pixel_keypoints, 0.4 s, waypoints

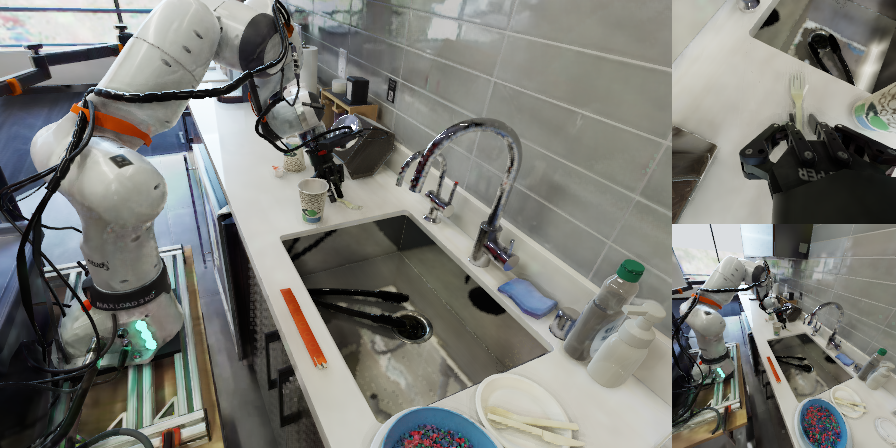R 1 -85 1211, 36 91 22, -62 41 -66, 32. Camera 806, 5 -82 -57

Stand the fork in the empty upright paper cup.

R486407501501460495498463513
